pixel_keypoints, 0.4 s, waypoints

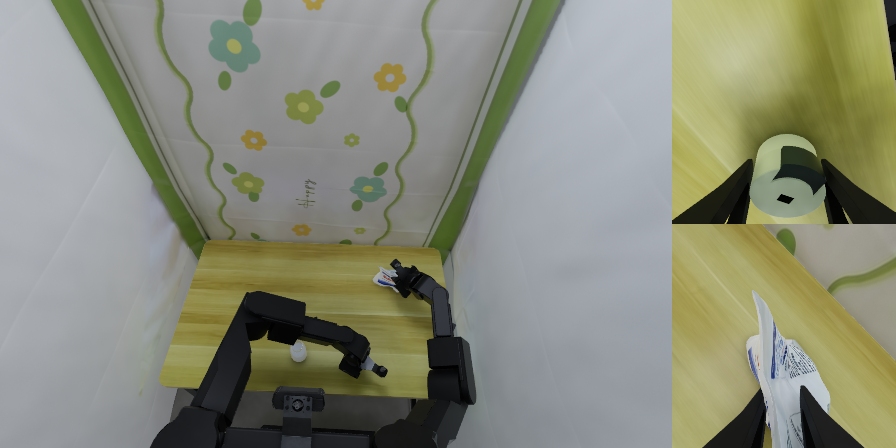R 220 194 1279, -40 -7 92, 69 -68 24, 23. L 58 470 1153, -2 62 79, -47 69 -55, 47. Camera 1219, 1 -62 -78

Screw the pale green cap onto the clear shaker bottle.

R579589500557582502561575498 L520693500516715511519707488
